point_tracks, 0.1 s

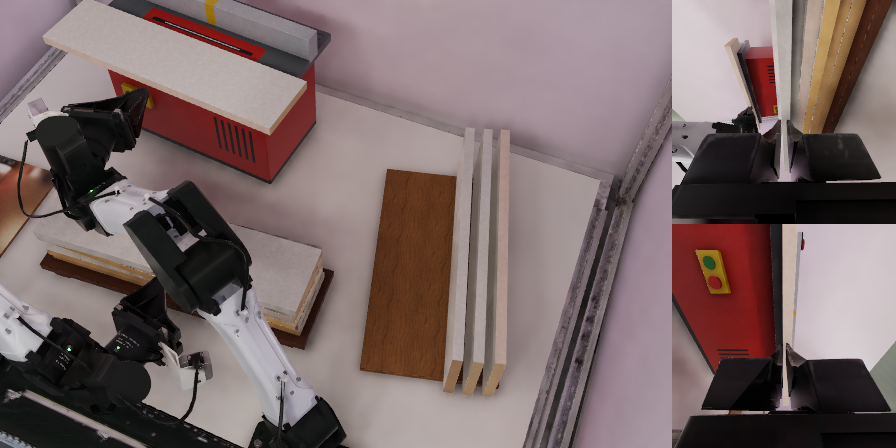R -314 -200 1170, 13 -80 59, -2 -59 -81, 0. L -258 96 1102, 52 -61 60, -5 68 73, 4. Camera 1073, 0 -58 -82
0: (112.0, 153.5, 1.100)
1: (136.7, 101.0, 1.178)
2: (133.8, 91.7, 1.162)
10: (103.0, 347.1, 1.030)
11: (161.5, 294.4, 1.111)
12: (159.5, 284.3, 1.093)

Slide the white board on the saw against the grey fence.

0: (111.8, 150.6, 1.095)
1: (136.5, 97.4, 1.173)
2: (133.6, 88.1, 1.156)
10: (103.0, 347.1, 1.030)
11: (161.5, 294.4, 1.111)
12: (159.4, 284.1, 1.093)
